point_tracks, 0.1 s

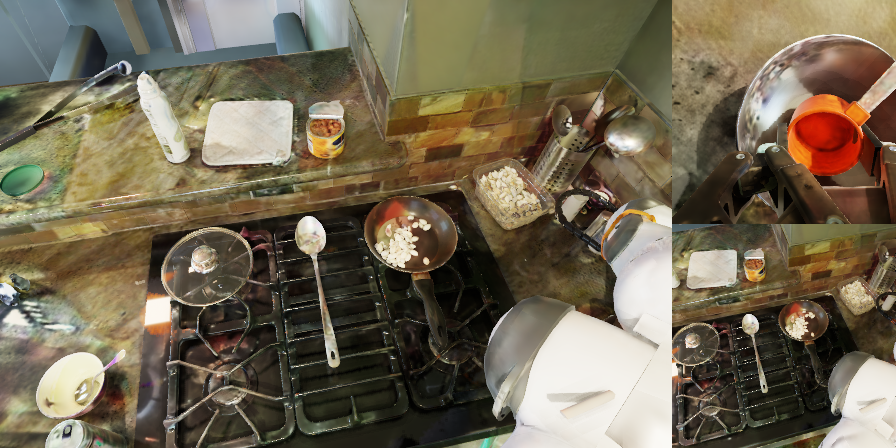R 569 233 789, -9 77 64, -95 12 -28, 51. Camera 814, 0 -59 -81
0: (662.9, 303.8, 0.712)
1: (638.9, 339.2, 0.799)
2: (611.9, 346.6, 0.779)

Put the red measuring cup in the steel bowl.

0: (663.2, 303.7, 0.713)
1: (641.9, 338.5, 0.802)
2: (609.6, 347.2, 0.778)
